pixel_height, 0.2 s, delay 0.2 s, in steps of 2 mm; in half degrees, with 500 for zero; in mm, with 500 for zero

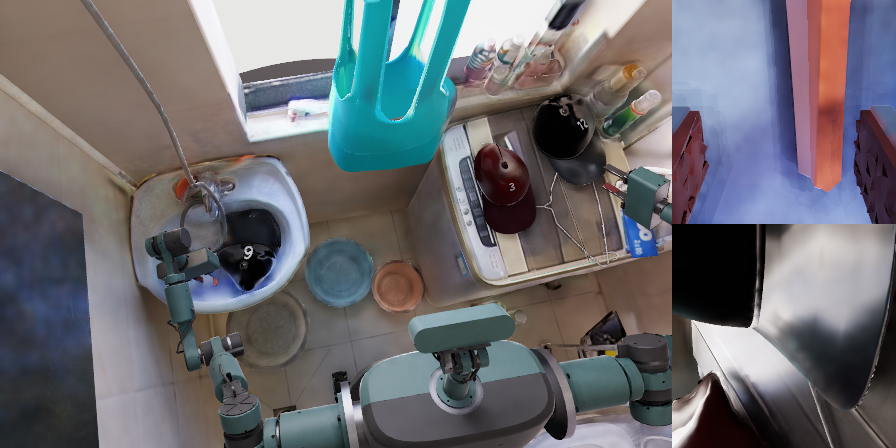R 712 1172 416, -43 56 71, 34 82 -45, 60. L -394 1426 192, 23 96 -14, 94 -17 31, 34. Camera 2127, 0 97 24, 100 0 0

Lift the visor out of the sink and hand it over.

R609178478500500500501 L204275361499501500541
